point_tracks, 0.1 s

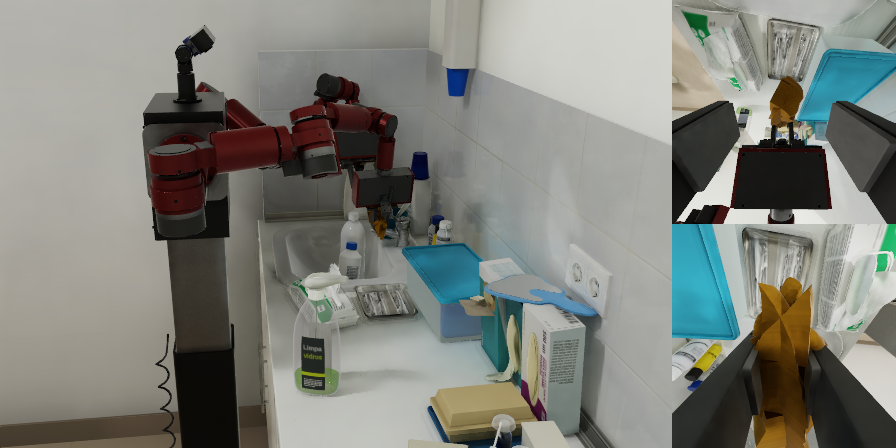R 115 -5 1817, -4 85 53, -97 9 -23, 20. L 83 -117 1907, 15 96 -25, 97 -9 24, 64. Camera 859, 0 -94 -34
0: (383.1, 181.9, 1.753)
1: (386.7, 221.4, 1.821)
2: (372.2, 222.8, 1.812)
10: (359.2, 141.4, 1.937)
11: (380.6, 180.4, 1.917)
12: (351.7, 182.7, 1.897)

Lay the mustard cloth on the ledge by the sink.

0: (382.7, 181.8, 1.755)
1: (382.6, 221.5, 1.821)
2: (375.4, 222.3, 1.816)
10: (359.2, 141.4, 1.937)
11: (380.8, 180.4, 1.918)
12: (351.6, 182.8, 1.897)
